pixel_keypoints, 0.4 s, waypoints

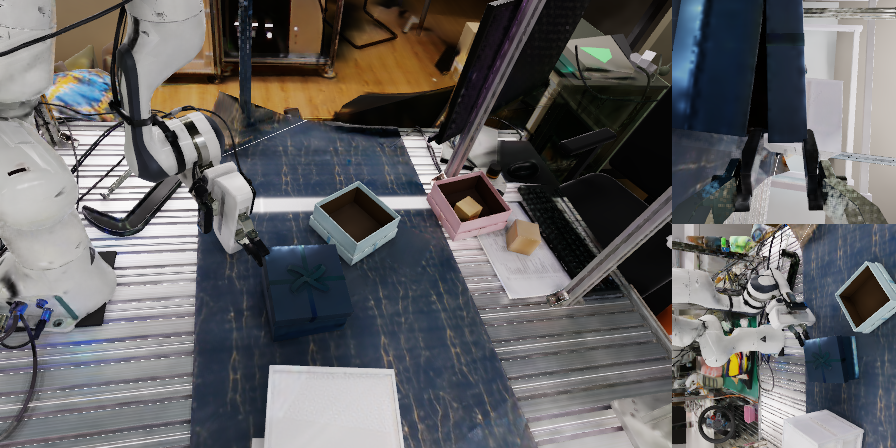R -146 60 819, 60 73 -31, 28 -57 -77, 28. Camera 773, 15 -65 -74

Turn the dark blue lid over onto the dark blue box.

R384476499413550496417533501
